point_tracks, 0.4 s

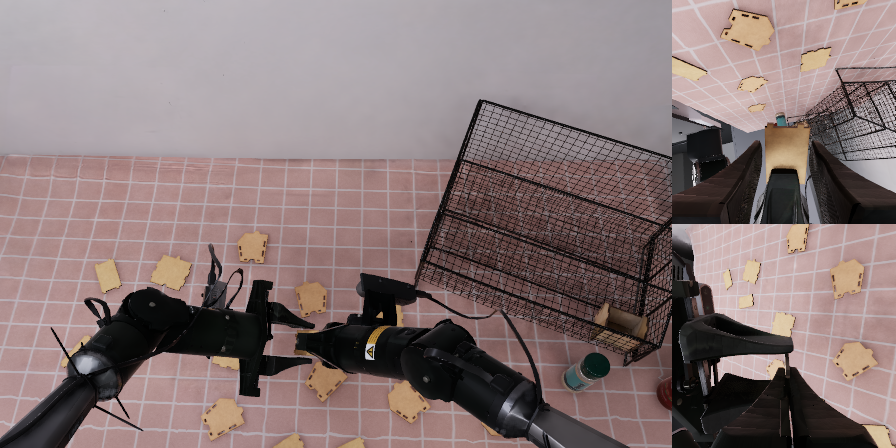R -25 156 782, -60 12 79, 80 21 57, 2. L -46 158 797, 79 21 57, 9 -97 24, 37. Camera 939, 1 -47 -88
0: (377.1, 347.6, 0.687)
1: (310.4, 342.8, 0.776)
2: (323.9, 344.4, 0.789)
10: (219.9, 332.9, 0.729)
11: (303.5, 321.1, 0.804)
12: (299.2, 364.8, 0.790)

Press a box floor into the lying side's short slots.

0: (376.6, 347.9, 0.686)
1: (310.2, 343.1, 0.775)
2: (322.6, 344.6, 0.787)
10: (219.5, 333.1, 0.729)
11: (303.6, 316.2, 0.806)
12: (298.3, 370.0, 0.789)
